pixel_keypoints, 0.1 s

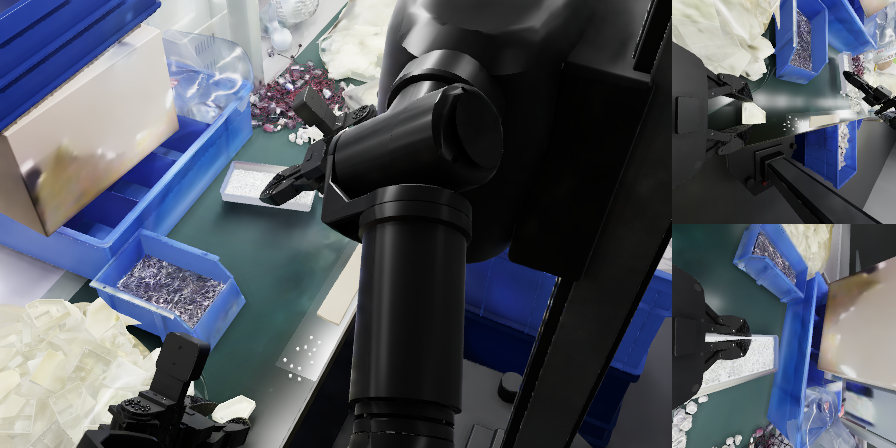R -125 -49 1283, -77 35 54, 17 -70 70, 2. L -152 267 1013, 32 9 94, 88 33 -33, 43. Camera 948, 0 -70 -71

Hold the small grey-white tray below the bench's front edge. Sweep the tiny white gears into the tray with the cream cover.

R515422499462480488461470485 L359774520416765520385743516
